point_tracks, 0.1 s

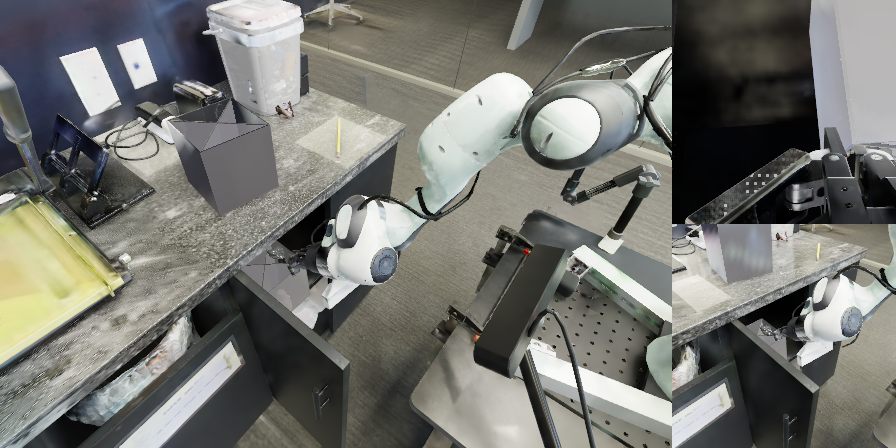R -110 83 956, -58 2 81, -70 49 -52, 4. Camera 909, 0 -69 -72
0: (319.5, 257.8, 0.858)
1: (298.1, 252.9, 0.962)
2: (291.3, 257.7, 0.949)

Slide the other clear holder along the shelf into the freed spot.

0: (307.9, 258.5, 0.860)
1: (287.2, 253.4, 0.963)
2: (281.3, 257.3, 0.952)
